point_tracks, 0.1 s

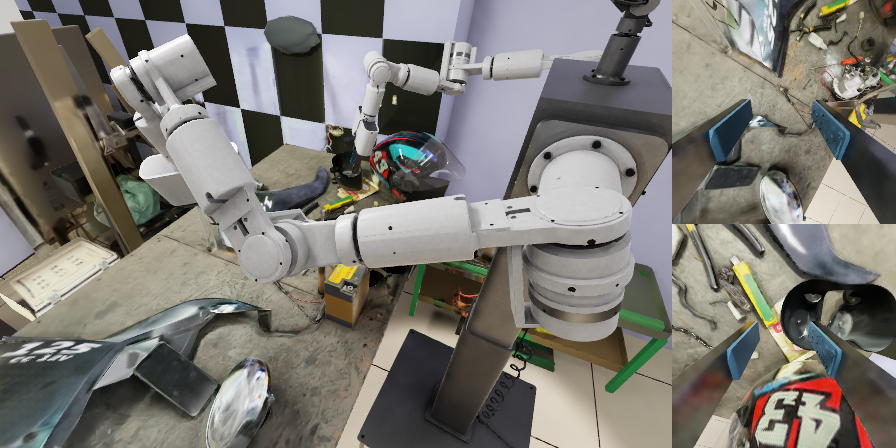R 63 -205 1161, -20 69 69, -10 -72 69, 50. L -216 -18 695, 13 48 87, 99 -16 -6, 60. Camera 696, 0 -79 -62
0: (362.9, 134.8, 1.078)
1: (355.6, 171.1, 1.137)
2: (352.8, 159.2, 1.185)
10: (205.3, 181.6, 0.591)
11: (250.9, 212.3, 0.693)
12: (213.9, 218.5, 0.697)

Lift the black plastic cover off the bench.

0: (360.6, 143.3, 1.097)
1: (353.4, 178.6, 1.156)
2: (351.0, 166.5, 1.204)
10: (206.7, 181.6, 0.593)
11: (251.9, 212.6, 0.694)
12: (214.9, 218.9, 0.699)
